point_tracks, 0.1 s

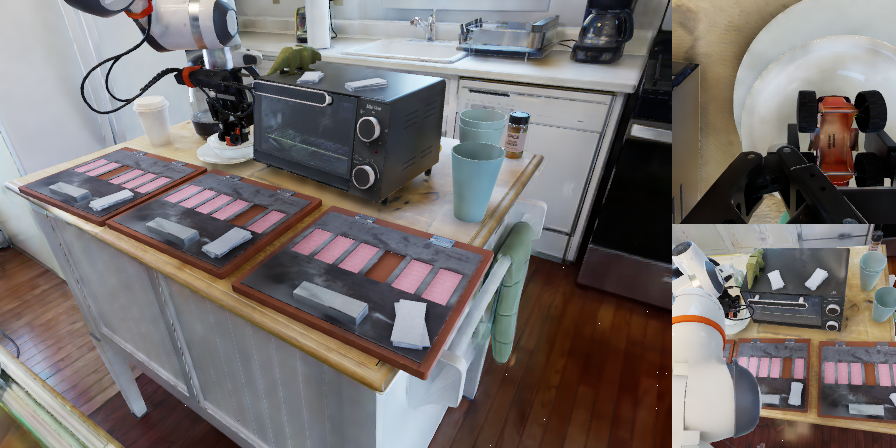R -253 -221 1064, 3 85 52, -85 -25 47, 53. Camera 410, -3 -85 -52
0: (228.1, 88.2, 1.001)
1: (246.8, 139.0, 1.047)
2: (225.5, 134.4, 1.081)

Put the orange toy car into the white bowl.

0: (228.3, 88.3, 1.001)
1: (241.0, 137.9, 1.055)
2: (231.5, 135.9, 1.070)
